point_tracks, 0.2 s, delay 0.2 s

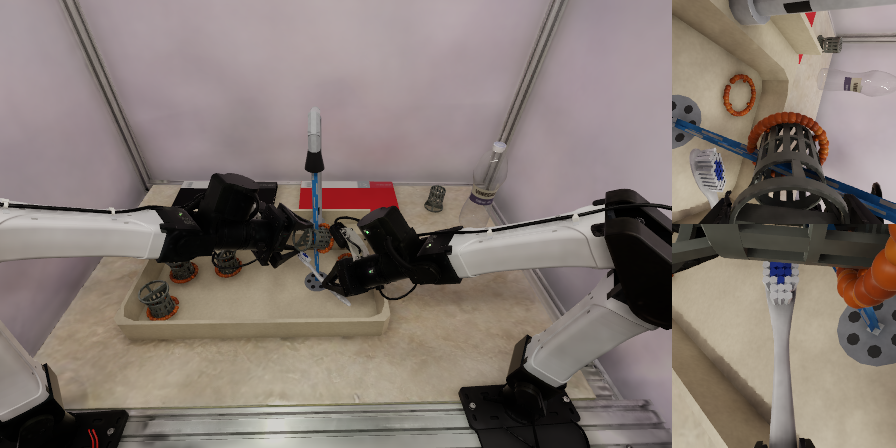R -11 120 661, -73 31 61, 64 0 77, 12. L -72 27 666, 69 7 72, 44 -83 -35, 58. Camera 638, 2 -75 -66
0: (378.0, 269.8, 0.588)
1: (325.3, 283.9, 0.649)
2: (335.6, 281.6, 0.674)
10: (249.5, 234.5, 0.580)
11: (308.9, 221.3, 0.652)
12: (293.7, 252.2, 0.679)

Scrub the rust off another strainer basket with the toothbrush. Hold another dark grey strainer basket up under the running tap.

0: (385.7, 257.4, 0.578)
1: (333.7, 272.9, 0.644)
2: (339.8, 270.9, 0.660)
10: (249.2, 234.7, 0.581)
11: (304.4, 230.1, 0.660)
12: (297.0, 244.9, 0.673)
